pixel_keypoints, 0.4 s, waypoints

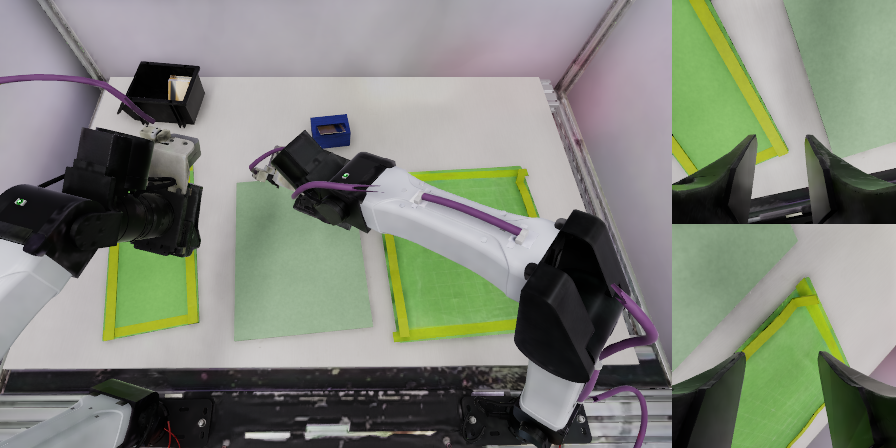R 29 -57 690, 0 -22 98, 38 -90 -20, 56. L -236 18 594, 11 -5 99, 97 22 -10, 35. Camera 709, 1 -45 -89

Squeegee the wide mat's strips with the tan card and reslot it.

R508418522501436520507370511 L300530500366525500331512500
